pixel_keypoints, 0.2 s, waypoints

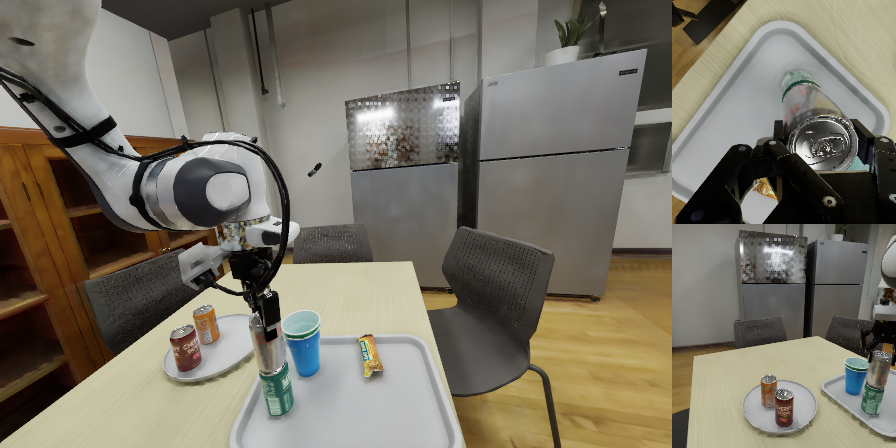R -135 196 472, 10 96 25, -58 -15 80, 59. Camera 482, -10 -97 -24

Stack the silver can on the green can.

R419567502439673484422637514
